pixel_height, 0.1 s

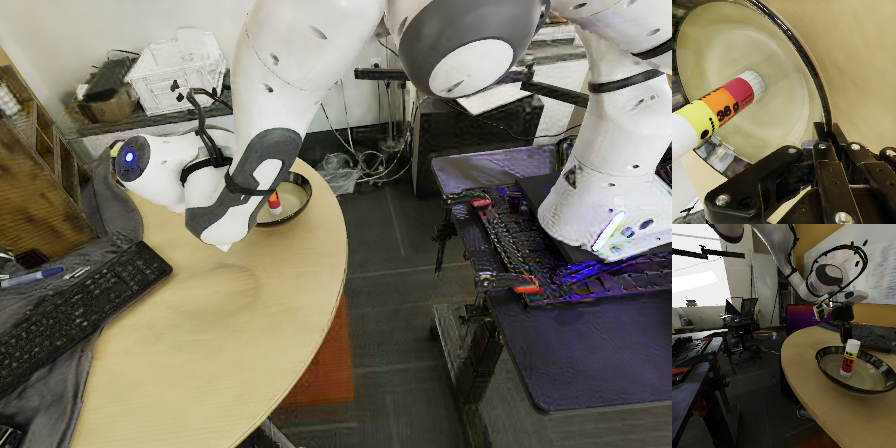R -280 570 612, 12 86 50, -58 47 -67, 7. Camera 634, -8 70 71, 99 11 0

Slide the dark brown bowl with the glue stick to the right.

R236202078504498500493
